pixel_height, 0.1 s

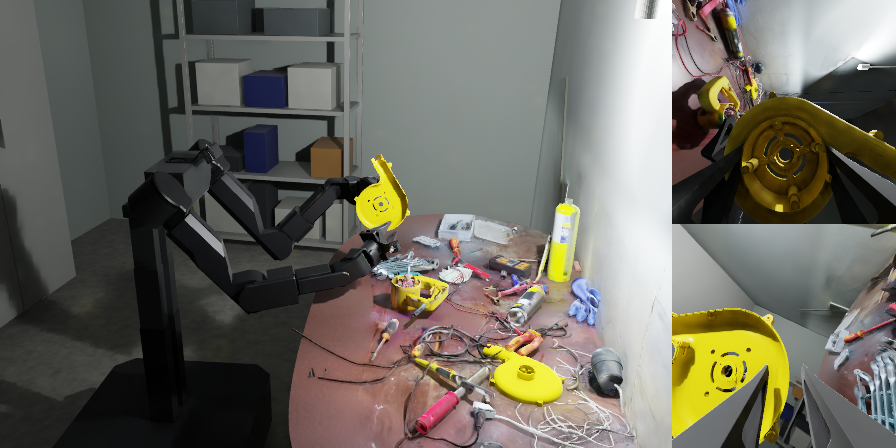R 167 668 1786, 62 -38 69, 48 88 6, 36. L 140 598 1834, 55 1 -84, 0 -100 -2, 84. Base. Camera 852, 0 34 94, 100 0 0

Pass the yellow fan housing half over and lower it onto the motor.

R391230183499500500499 L382202253500500500460 B500500500
